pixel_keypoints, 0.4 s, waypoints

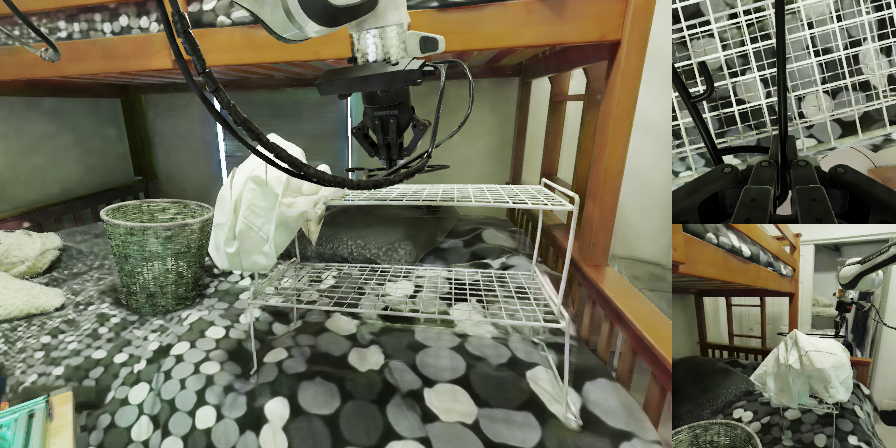R 96 -83 636, 16 90 40, 86 8 -50, 7. Camera 538, -4 -96 -29

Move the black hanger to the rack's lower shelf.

R571311407571433413584433417
